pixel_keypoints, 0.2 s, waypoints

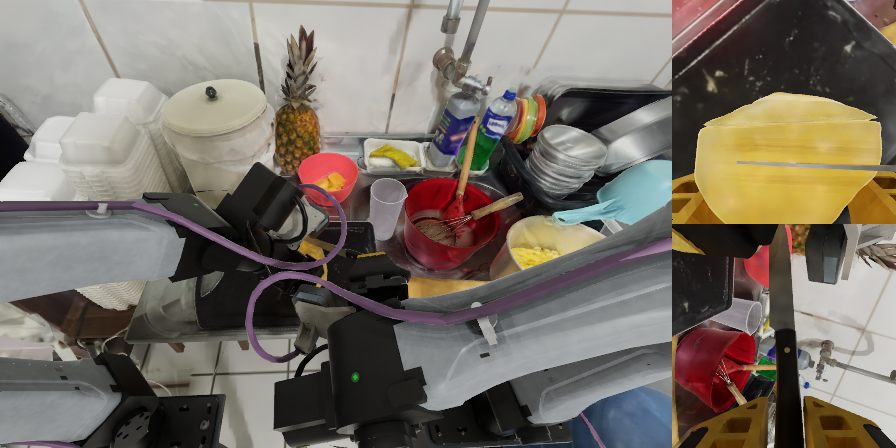R 48 58 417, -1 -56 83, -17 -82 -55, 15. L -66 67 534, 32 23 92, 77 50 -39, 58. Camera 532, 4 -66 -75

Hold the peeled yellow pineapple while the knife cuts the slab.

R546682487537573483535557504 L424542500478576502447541498
